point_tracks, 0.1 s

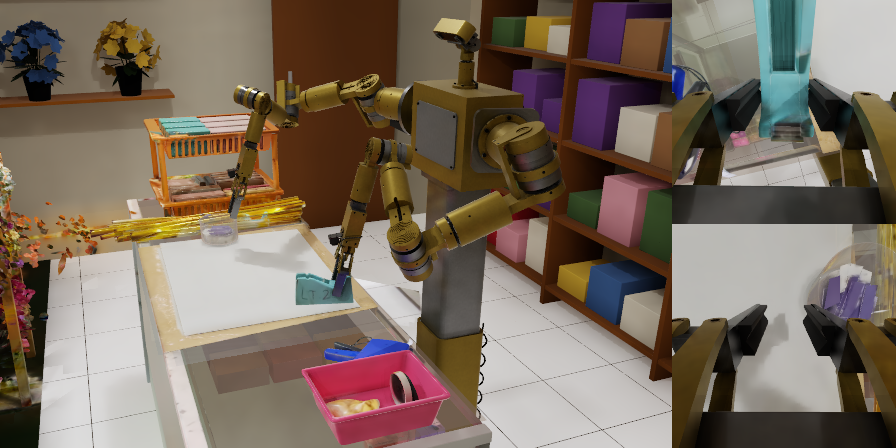R -339 -38 2256, -28 93 21, -27 -29 92, 39. L 0 164 1790, -24 92 31, -8 -34 94, 46. Camera 872, 0 -94 -34
0: (242.0, 177.9, 2.230)
1: (234.0, 215.1, 2.229)
2: (231.5, 210.1, 2.283)
10: (347.3, 245.0, 1.753)
11: (334.9, 281.6, 1.821)
12: (337.0, 292.3, 1.760)

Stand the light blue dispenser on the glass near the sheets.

0: (239.9, 177.4, 2.266)
1: (231.5, 213.9, 2.266)
2: (228.0, 208.5, 2.319)
10: (354.9, 250.3, 1.740)
11: (342.9, 291.5, 1.783)
12: (344.9, 294.8, 1.764)
